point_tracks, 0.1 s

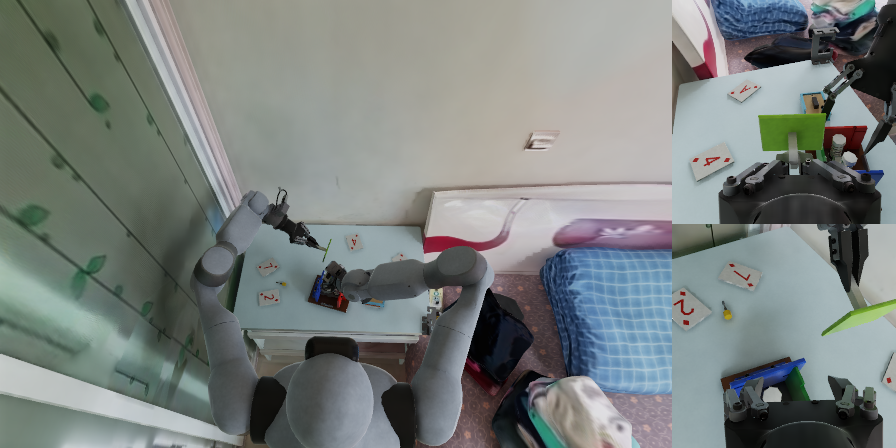R -31 205 1395, -32 3 95, 62 -75 24, 74. L -72 88 1394, 72 54 42, -29 80 -53, 10. Camera 1396, -2 -56 -83
0: (338.1, 280.3, 1.282)
1: (320.4, 286.3, 1.384)
2: (335.5, 267.3, 1.406)
10: (293.5, 230.0, 1.343)
11: (316.2, 249.8, 1.386)
12: (318.6, 243.4, 1.402)

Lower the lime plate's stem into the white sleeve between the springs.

0: (340.7, 282.9, 1.282)
1: (322.0, 286.7, 1.385)
2: (335.8, 266.1, 1.401)
10: (293.4, 230.1, 1.343)
11: (316.6, 248.8, 1.389)
12: (318.2, 244.5, 1.399)
